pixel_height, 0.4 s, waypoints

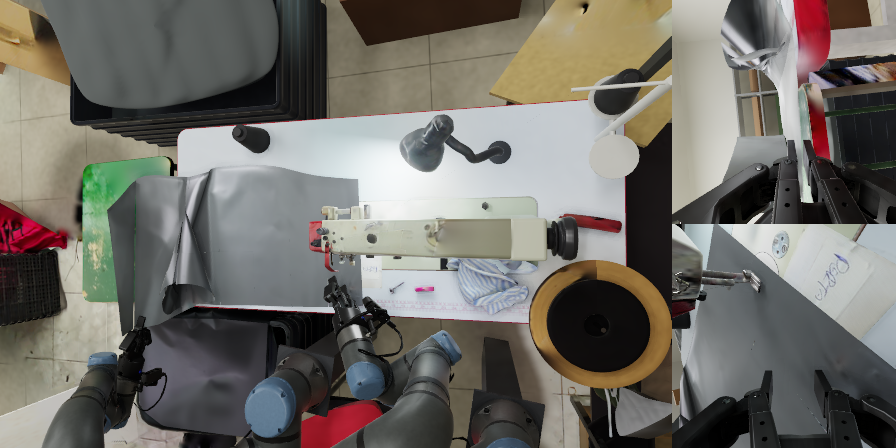R -355 1188 -139, -41 69 59, 40 72 -56, 40. L -967 1199 -265, 26 7 96, -10 99 -5, 9. Camera 1218, -29 96 2, 96 29 0

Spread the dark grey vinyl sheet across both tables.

R338285028499500500501 L140316014499502499535
